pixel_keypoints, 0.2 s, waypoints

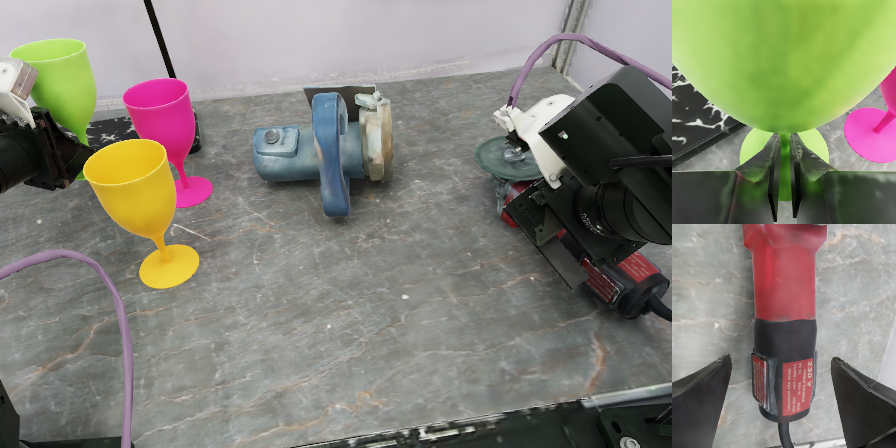R 273 9 495, 11 -2 99, 78 -61 -10, 80. L -357 -104 645, 31 -54 78, 95 20 -24, 8. Camera 441, -4 -73 -68

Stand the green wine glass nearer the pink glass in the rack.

R812520500710555500791468500 L198420547255365553242364544
